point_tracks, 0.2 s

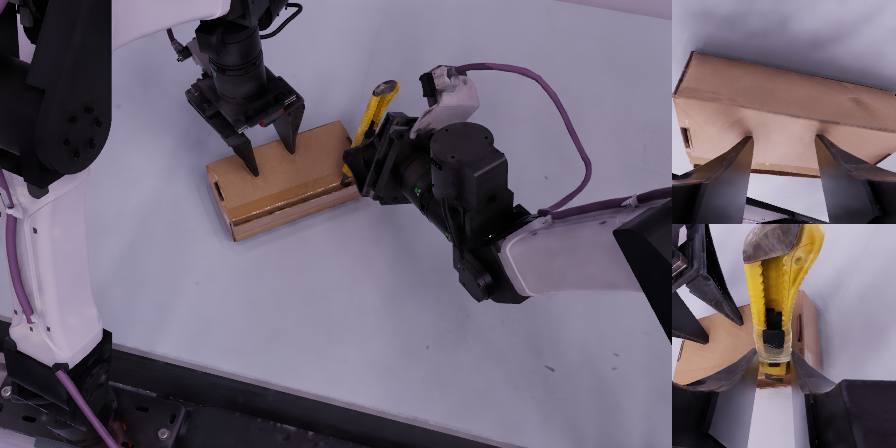R 32 -83 787, -49 -59 64, 82 -7 57, 25. L -85 -89 821, 1 51 86, 78 -55 31, 50. Camera 723, 0 -51 -86
0: (421.0, 213.2, 0.710)
1: (347.8, 154.5, 0.774)
2: (377.8, 154.2, 0.799)
10: (256.6, 85.2, 0.718)
11: (290.2, 137.7, 0.832)
12: (244.1, 166.8, 0.810)

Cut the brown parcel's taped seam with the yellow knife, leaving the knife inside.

0: (424.7, 227.6, 0.695)
1: (357.6, 168.5, 0.768)
2: (371.5, 167.6, 0.779)
10: (258.0, 90.6, 0.719)
11: (290.0, 144.1, 0.833)
12: (243.6, 171.9, 0.810)
